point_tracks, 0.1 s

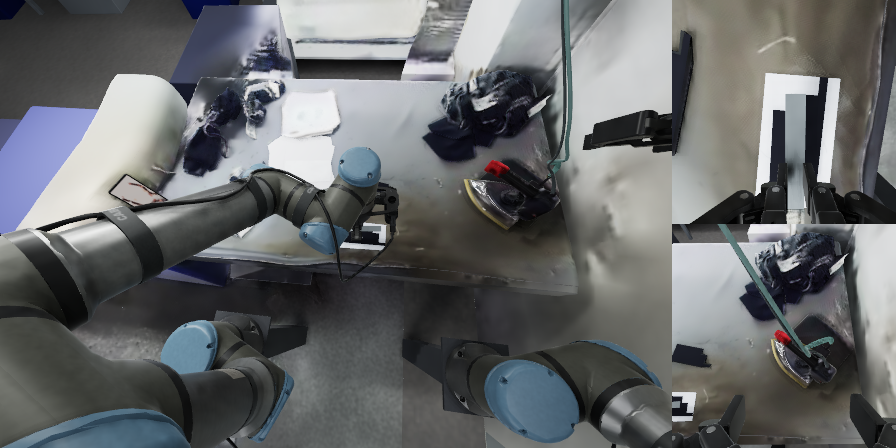R 416 -117 376, 12 -10 99, 99 7 -11, 88. L 59 9 735, 7 37 93, -4 93 -37, 16. Camera 752, -7 -36 -93
0: (736.3, 120.1, 0.258)
1: (579.6, 142.8, 0.382)
2: (661.3, 145.8, 0.371)
10: (356.8, 209.4, 0.624)
11: (356.7, 233.0, 0.729)
12: (356.7, 221.2, 0.742)

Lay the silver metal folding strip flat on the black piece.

10: (364.3, 214.7, 0.643)
11: (362.9, 234.2, 0.751)
12: (363.4, 227.9, 0.758)
